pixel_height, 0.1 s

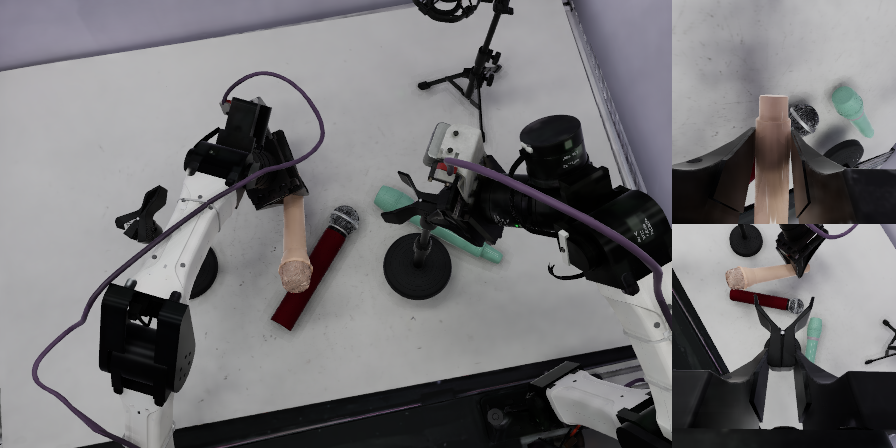R 121 783 273, -75 59 29, 35 -2 94, 26. L -76 1048 393, 32 89 32, 87 -41 28, 32. Camera 1137, 0 95 31, 100 0 0

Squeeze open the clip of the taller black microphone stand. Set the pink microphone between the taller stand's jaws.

R433206347508491507474 L313184156485489463468
